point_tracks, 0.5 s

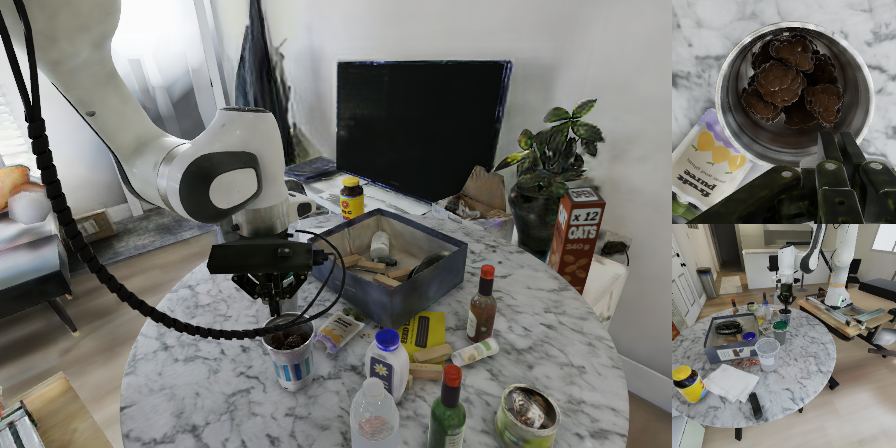R -107 151 632, 5 88 46, -100 3 4, 6. Camera 574, -7 -89 -46
0: (266.9, 251.5, 0.576)
1: (283.3, 308.2, 0.631)
2: (268.8, 308.4, 0.632)

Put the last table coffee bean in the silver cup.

0: (275.1, 257.8, 0.562)
1: (291.2, 315.2, 0.616)
2: (279.8, 315.8, 0.617)
